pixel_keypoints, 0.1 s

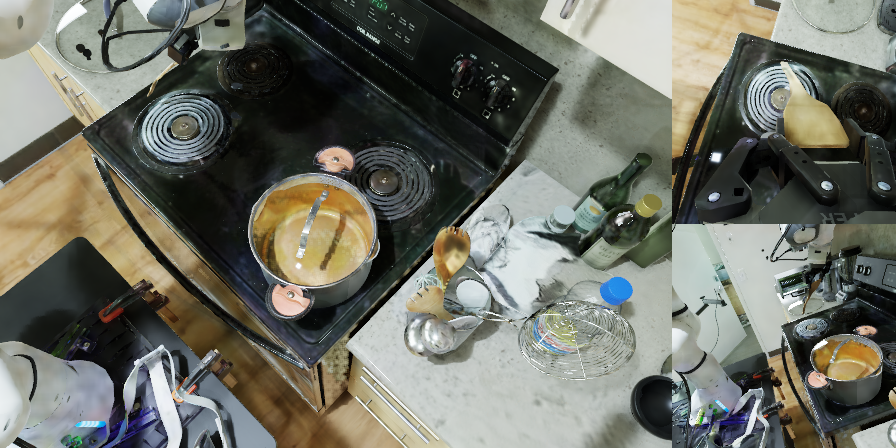R -250 -313 887, -41 11 91, 51 -79 33, 63. Camera 936, 1 -45 -89

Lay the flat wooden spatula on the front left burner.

R366187548344239548360217533
